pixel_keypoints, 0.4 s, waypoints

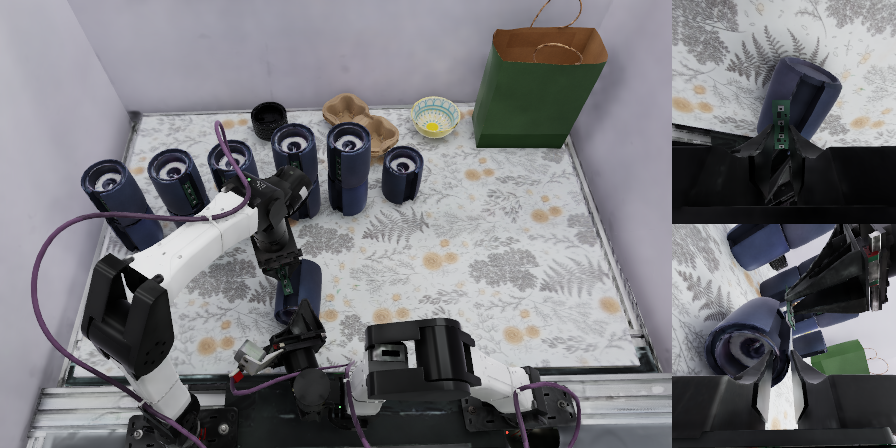R -68 159 927, -35 -80 49, 37 -60 -71, 18. L -103 90 936, -1 38 92, 95 -29 13, 16. Camera 952, -3 -54 -84

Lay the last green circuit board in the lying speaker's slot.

R487713499465628492469620507 L441527492459560489449563494
